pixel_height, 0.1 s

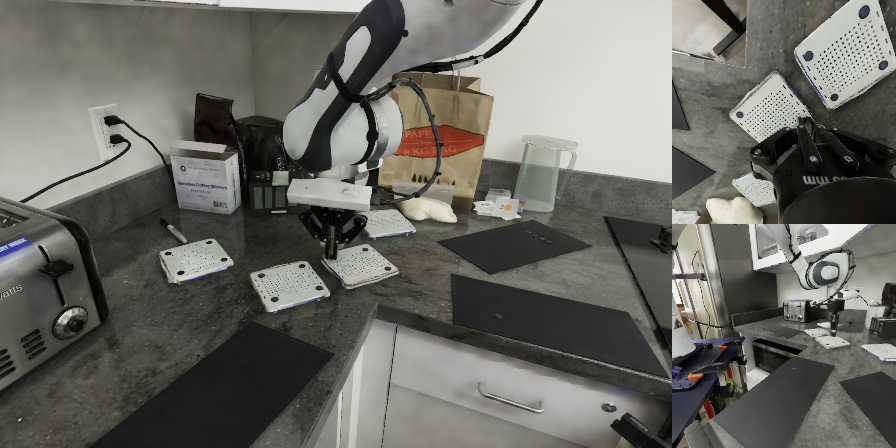R 4 410 675, 0 100 2, -98 -1 19, 11. Camera 447, 1 46 89, 100 -3 0

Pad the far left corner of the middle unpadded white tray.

R333250041498503500489
